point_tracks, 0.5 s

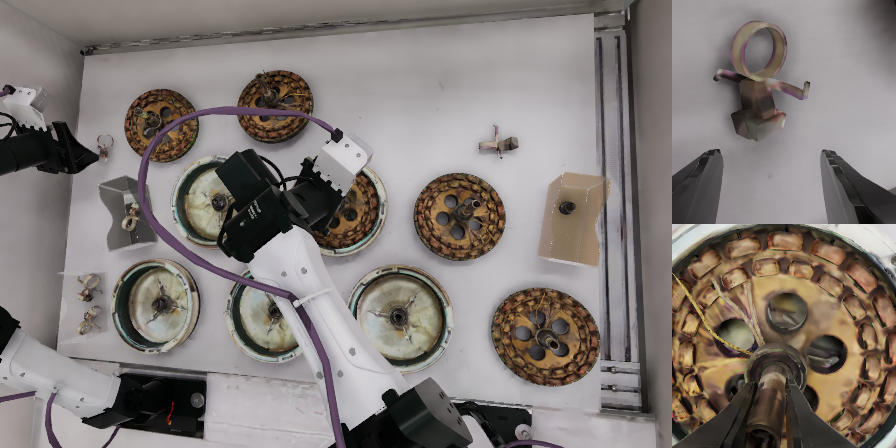R -5 -44 614, 49 -37 79, 76 63 -18, 14. L -534 -150 760, 28 -45 85, 96 20 -21, 45. Camera 698, -19 -9 -98
0: (291.6, 224.3, 0.520)
1: (325.8, 191.9, 0.617)
2: (340.9, 204.2, 0.611)
10: (24.0, 171.5, 0.659)
11: (94.5, 155.2, 0.753)
12: (69.4, 150.4, 0.767)

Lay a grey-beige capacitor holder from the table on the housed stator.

0: (291.4, 224.0, 0.520)
1: (318.3, 185.7, 0.620)
2: (348.0, 209.6, 0.609)
10: (43.3, 183.2, 0.691)
11: (103.7, 158.9, 0.782)
12: (76.3, 153.2, 0.789)
